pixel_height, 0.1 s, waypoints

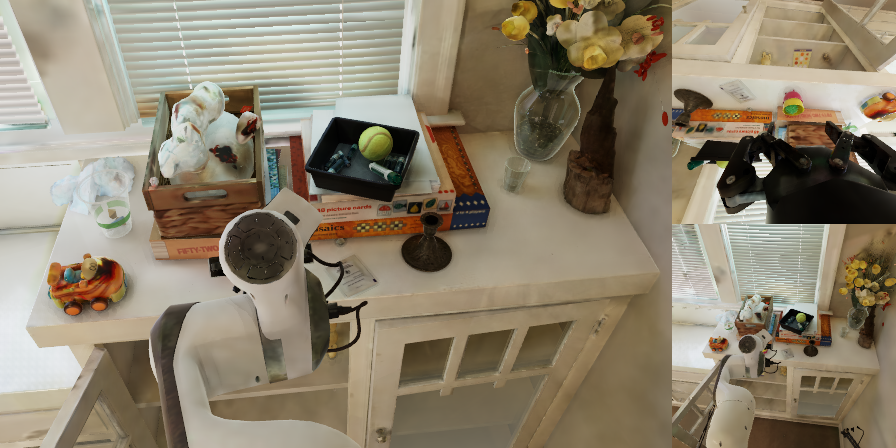R -114 652 566, -13 78 62, -98 0 -20, 88. Camera 1170, 0 71 71, 100 0 0

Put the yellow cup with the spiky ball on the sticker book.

R265261488499500500493
